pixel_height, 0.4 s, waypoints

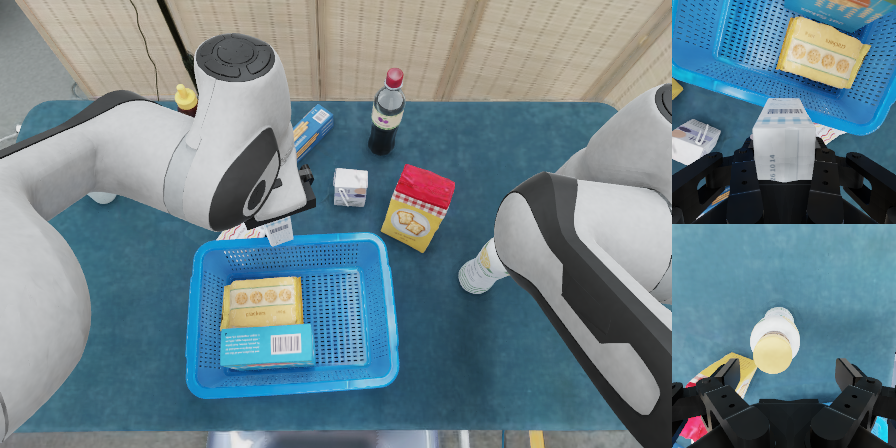R 288 606 203, -1 100 -1, -4 -1 -100, 85. L -91 632 272, -2 100 -2, -93 -3 -37, 36. Camera 855, 1 93 36, 100 -1 0

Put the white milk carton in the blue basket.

R525241247501499500500 L294243219503513498464
